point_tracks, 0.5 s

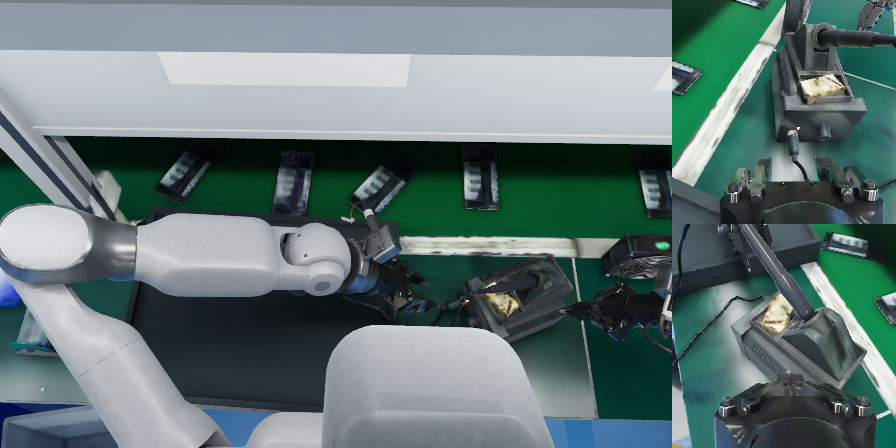R 388 148 1007, -53 13 84, 40 -84 38, 0. L 169 126 1057, 67 26 70, 28 78 -56, 45. Camera 1110, -2 -43 -90
0: (631.4, 310.6, 0.907)
1: (563.2, 316.6, 1.003)
2: (566.1, 306.1, 1.011)
10: (389.8, 281.6, 0.974)
11: (437.4, 310.3, 1.039)
12: (424.0, 279.3, 1.075)

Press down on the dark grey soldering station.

0: (627.3, 308.5, 0.909)
1: (559.9, 316.4, 1.005)
2: (562.6, 305.8, 1.013)
10: (401.6, 287.1, 0.985)
11: (448.2, 313.6, 1.051)
12: (433.5, 283.6, 1.088)
